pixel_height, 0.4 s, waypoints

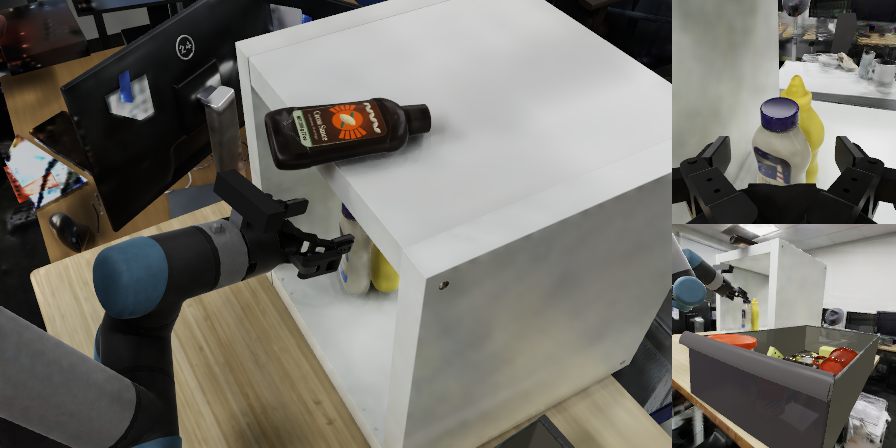R -18 639 622, 68 37 63, 68 1 -74, 80. Camera 847, 0 72 70, 100 0 0

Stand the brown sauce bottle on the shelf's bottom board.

R305223230501500499504
